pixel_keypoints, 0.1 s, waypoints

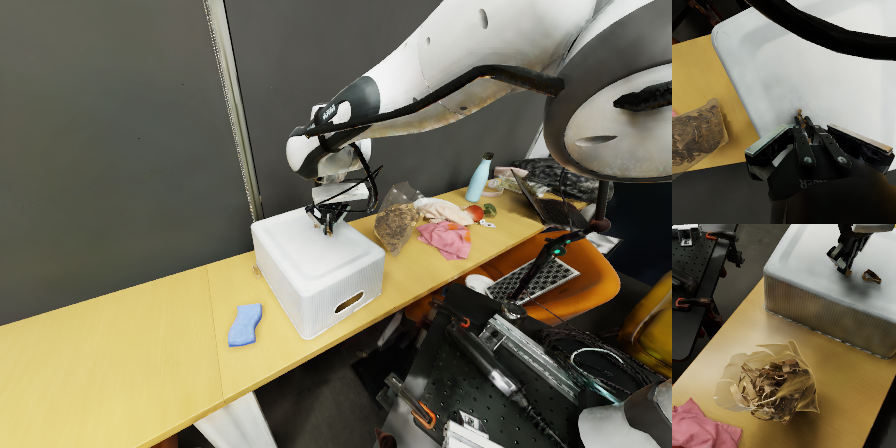R -25 17 695, -2 83 55, -95 15 -27, 14. Camera 568, 2 -83 -55

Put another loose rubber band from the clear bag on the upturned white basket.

R492455498495507496490509501
